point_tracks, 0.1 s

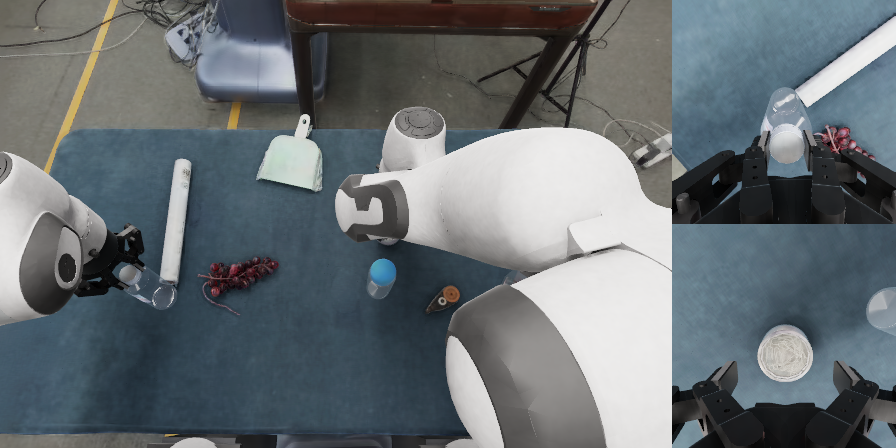R 119 -10 869, 1 41 91, -55 76 -34, 85. L -365 87 711, 1 42 91, 55 -76 35, 30. Camera 865, -1 -41 -91
0: (399.1, 192.6, 0.759)
1: (403.5, 201.3, 0.886)
2: (378.9, 238.6, 0.851)
10: (89.6, 248.6, 0.602)
11: (137.9, 262.2, 0.720)
12: (117.4, 285.0, 0.702)

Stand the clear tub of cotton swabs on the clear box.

0: (398.0, 197.0, 0.775)
1: (402.5, 205.0, 0.902)
2: (378.3, 241.7, 0.866)
10: (89.7, 246.6, 0.602)
11: (132.1, 267.2, 0.715)
12: (123.7, 276.5, 0.708)
